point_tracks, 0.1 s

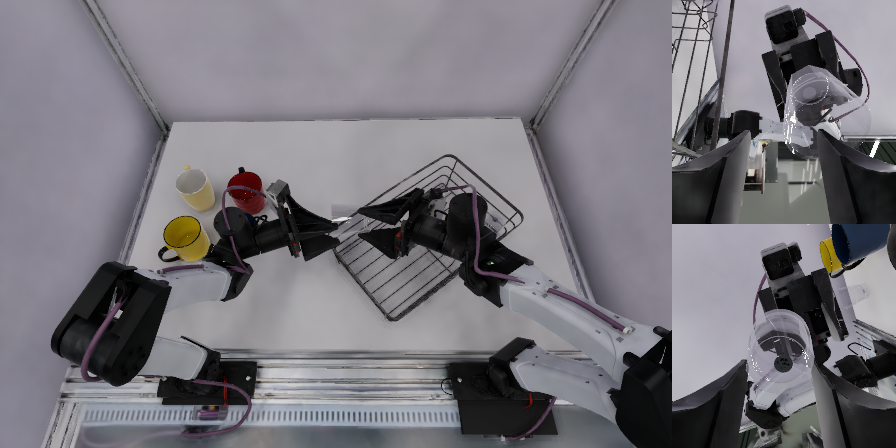R 56 -4 697, -82 -34 46, 3 78 63, 50. L -7 17 725, 95 -30 11, -7 -54 -84, 52. Camera 858, -3 -50 -86
0: (426.1, 245.3, 0.641)
1: (366.5, 206.5, 0.675)
2: (365.8, 235.9, 0.719)
10: (272.6, 251.7, 0.712)
11: (330.8, 222.4, 0.695)
12: (333.8, 242.0, 0.755)

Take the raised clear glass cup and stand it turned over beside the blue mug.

0: (426.1, 245.2, 0.641)
1: (366.3, 215.6, 0.688)
2: (366.0, 227.6, 0.706)
10: (279.6, 247.3, 0.713)
11: (337.2, 217.0, 0.699)
12: (339.5, 235.2, 0.757)
